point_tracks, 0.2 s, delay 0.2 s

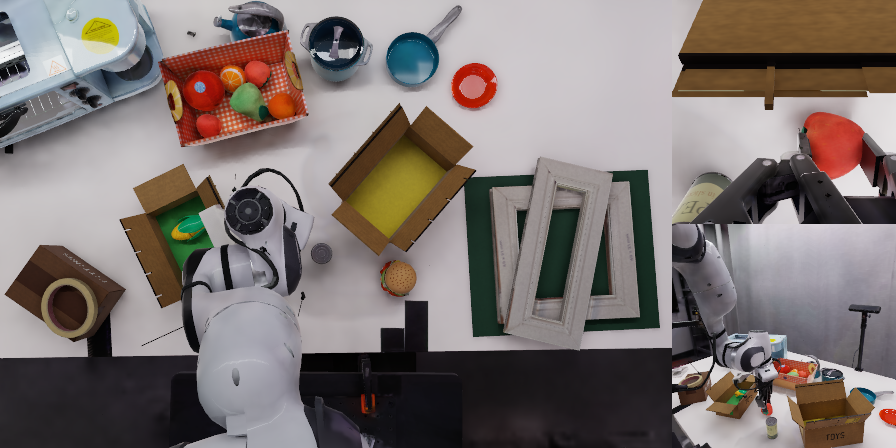R -130 -3 1129, -1 5 100, -44 -90 3, 40. Camera 1165, 2 -6 -100
0: (266.3, 219.3, 1.009)
1: (279.3, 235.4, 1.128)
2: (266.6, 209.5, 1.130)

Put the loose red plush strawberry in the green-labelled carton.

0: (255.1, 216.1, 0.886)
1: (266.4, 225.3, 1.006)
2: (261.6, 215.5, 1.007)
